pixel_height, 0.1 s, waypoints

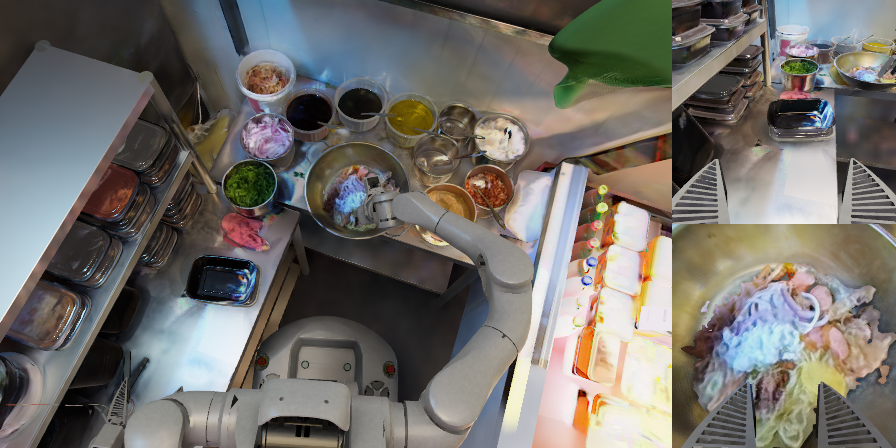R 96 1332 533, -9 93 35, 98 1 21, 62. L -431 1129 7, 11 57 82, 99 0 -14, 119. Camera 1407, 0 94 34, 100 0 0

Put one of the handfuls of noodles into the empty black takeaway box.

R368211069499501499501 L153388277501500499500
